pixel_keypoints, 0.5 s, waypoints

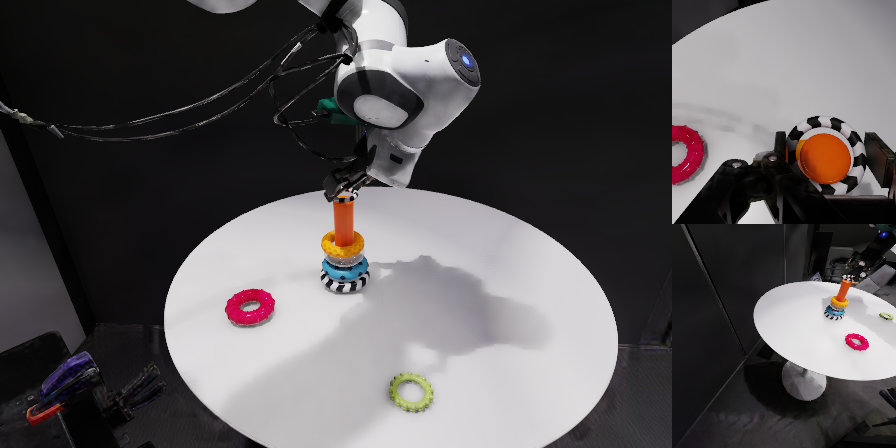R 11 -63 789, -44 40 81, 75 -33 57, 60. Camera 537, -2 -88 -48

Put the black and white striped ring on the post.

R536456547496503552518489534
